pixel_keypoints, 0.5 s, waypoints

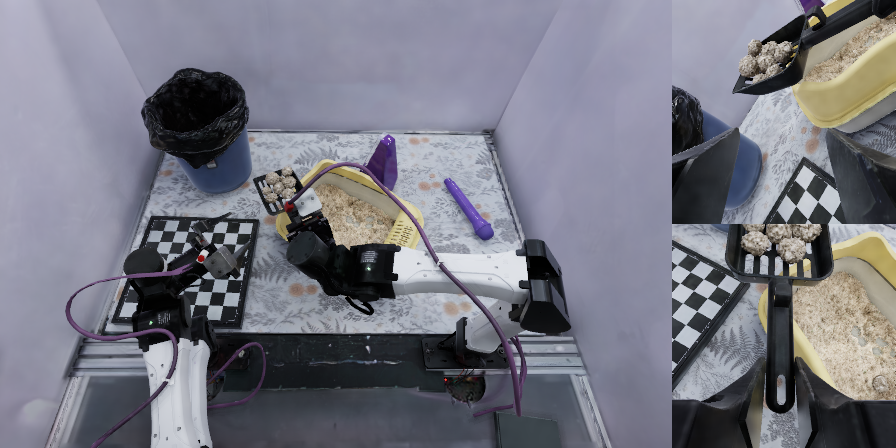R -66 22 746, -41 -52 75, 89 -42 20, 22. L -211 15 749, 72 -57 39, 52 82 25, 70. Camera 887, 2 -54 -84

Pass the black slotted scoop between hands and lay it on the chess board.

R490558525457515514465507511 L352551510413534512400490474
